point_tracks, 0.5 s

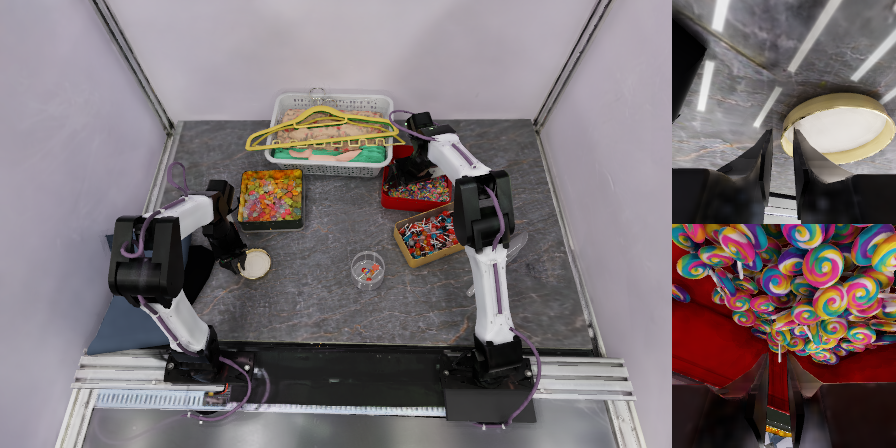R 155 -112 1156, -17 29 94, 28 93 -24, 12. L -251 108 1070, 4 50 86, 91 -38 18, 15. Camera 989, -4 -50 -87
0: (406.4, 165.1, 1.043)
1: (390.4, 178.2, 1.160)
2: (394.0, 188.9, 1.152)
10: (225.1, 244.8, 0.967)
11: (244.2, 263.6, 1.074)
12: (231.0, 269.2, 1.067)

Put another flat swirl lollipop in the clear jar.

0: (406.5, 166.0, 1.044)
1: (390.7, 179.4, 1.161)
2: (394.4, 190.0, 1.153)
10: (225.1, 244.8, 0.967)
11: (244.2, 263.6, 1.073)
12: (231.1, 269.1, 1.067)
